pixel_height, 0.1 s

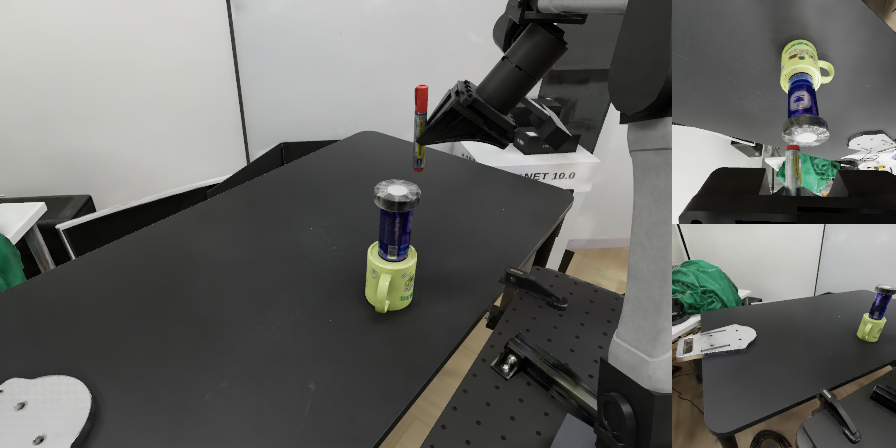R 129 236 592, -52 85 9, -17 0 -98, 15. Camera 540, 0 55 83, 100 0 0

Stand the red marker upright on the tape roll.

R411131316500497505485
